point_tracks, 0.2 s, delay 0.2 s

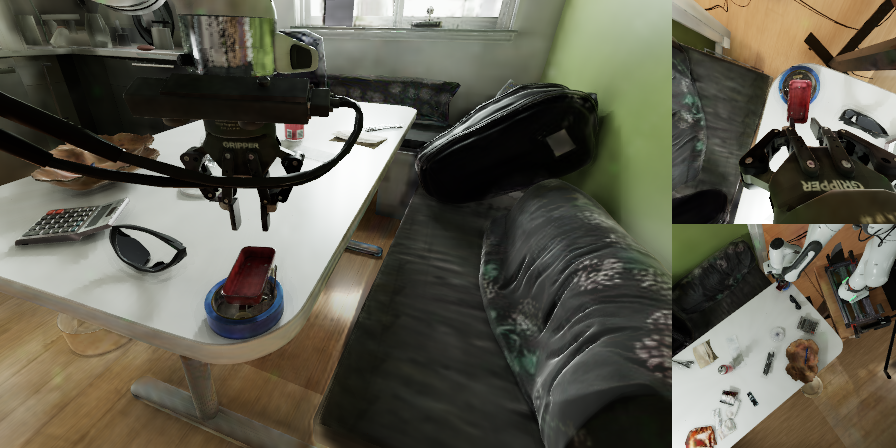R -108 -5 414, -4 86 51, -100 -4 0, 35. Camera 317, 3 -86 -51
0: (240.5, 123.7, 0.352)
1: (272.5, 220.8, 0.414)
2: (229.3, 219.0, 0.413)

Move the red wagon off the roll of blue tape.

0: (240.8, 151.6, 0.361)
1: (286.9, 243.7, 0.421)
2: (216.2, 239.6, 0.424)
